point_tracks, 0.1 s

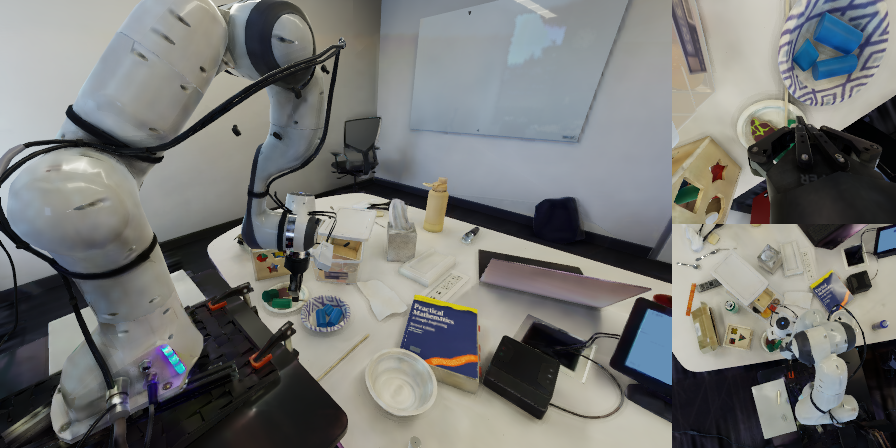R -128 235 855, -9 92 38, -5 38 -92, 0. Camera 631, -2 -90 -44
0: (297.0, 265.6, 0.809)
1: (296.2, 296.2, 0.864)
2: (295.0, 300.2, 0.845)

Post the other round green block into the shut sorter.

0: (298.2, 269.1, 0.819)
1: (297.2, 299.1, 0.875)
2: (296.0, 303.1, 0.856)
